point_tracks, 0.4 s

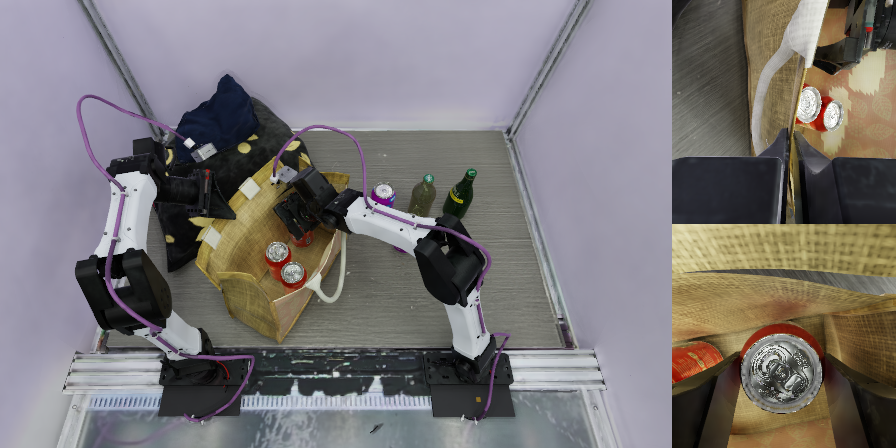R -95 -10 1017, -53 -2 84, 64 -66 39, 65. L -242 -26 901, 75 7 66, 66 4 -75, 4. Camera 971, 0 -51 -86
0: (322.7, 220.7, 0.916)
1: (287.8, 231.0, 1.000)
2: (310.3, 209.5, 1.034)
10: (177.0, 207.6, 0.822)
11: (232.6, 212.7, 0.892)
12: (227.9, 212.6, 0.910)

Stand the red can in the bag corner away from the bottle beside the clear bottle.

0: (321.6, 213.7, 0.875)
1: (291.4, 219.9, 0.968)
2: (303.6, 208.4, 0.985)
10: (177.0, 207.5, 0.822)
11: (232.2, 212.7, 0.893)
12: (228.2, 212.6, 0.908)
